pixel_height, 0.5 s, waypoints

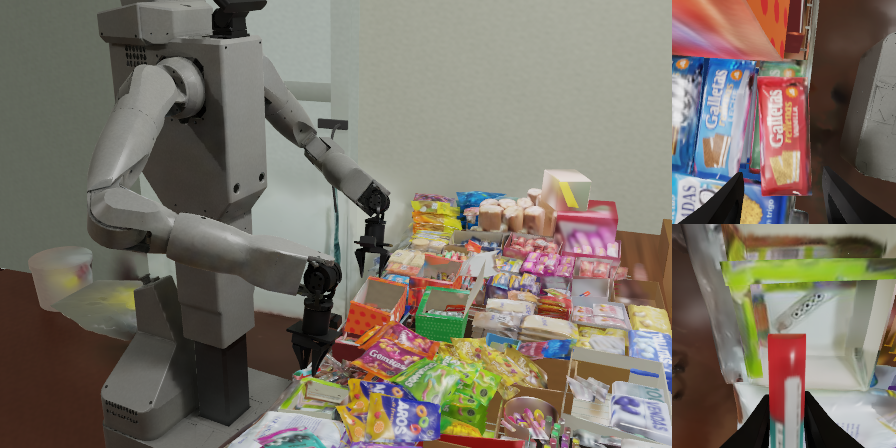R -57 803 1288, -14 98 -12, 91 8 -41, 20. L 100 813 1808, -10 91 -41, -97 1 24, 48. Base. Camera 933, 0 34 94, 100 0 0

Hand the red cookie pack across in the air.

R305392075499502504495 L371286082501498500502 B500500500
